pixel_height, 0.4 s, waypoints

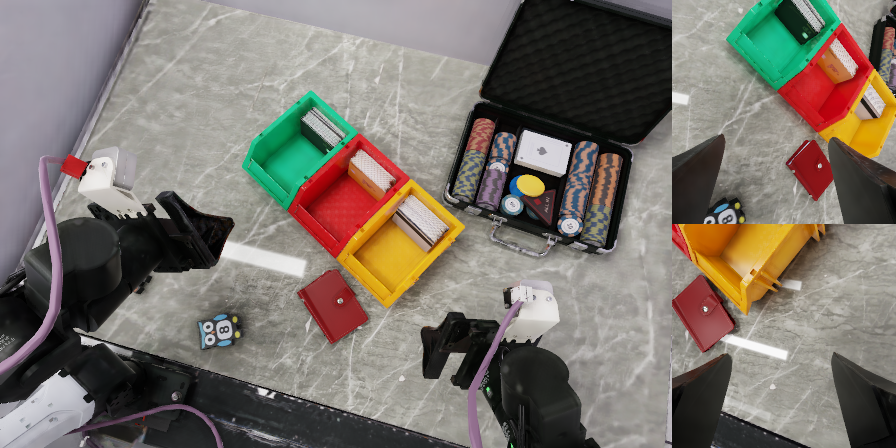R 169 625 18, -15 67 73, 97 25 -3, 85. L -183 556 160, 35 51 78, 88 -46 -9, 85. Camera 766, 0 96 27, 100 0 0

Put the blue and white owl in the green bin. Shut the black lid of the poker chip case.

R475308151505512509500 L199232201497512510500
